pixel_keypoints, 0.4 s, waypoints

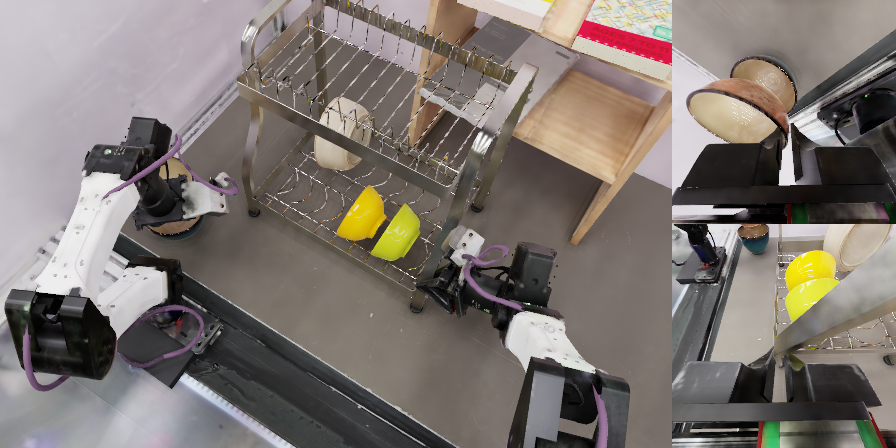R 150 98 962, -80 -29 52, 54 -71 45, 13. L -321 -10 1013, 5 27 96, 13 95 -27, 10. Camera 984, 0 -51 -86

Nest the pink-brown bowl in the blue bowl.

R652623500584592503589578497 L303463511329504510329487508
